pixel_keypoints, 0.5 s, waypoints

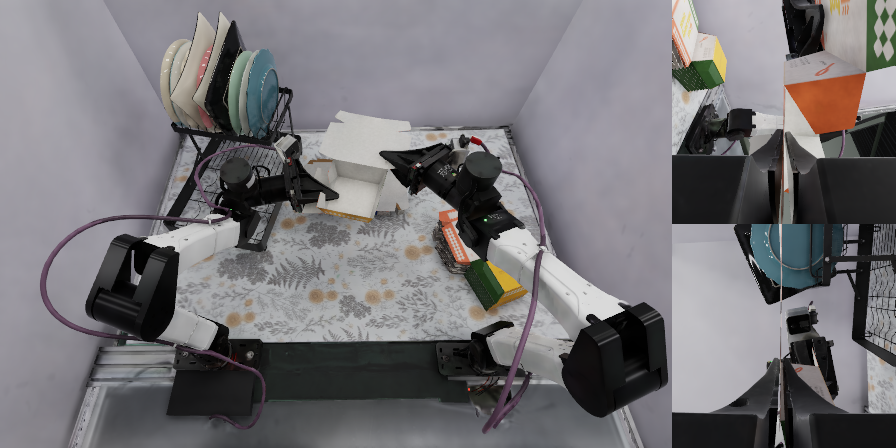R 104 -139 679, -63 -65 43, 0 55 84, 2. L -6 -62 696, 98 -18 1, -6 -40 -92, 2. Camera 849, -2 -52 -86

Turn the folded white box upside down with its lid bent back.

R596449499552391503551399496 L440471499497448488497461509
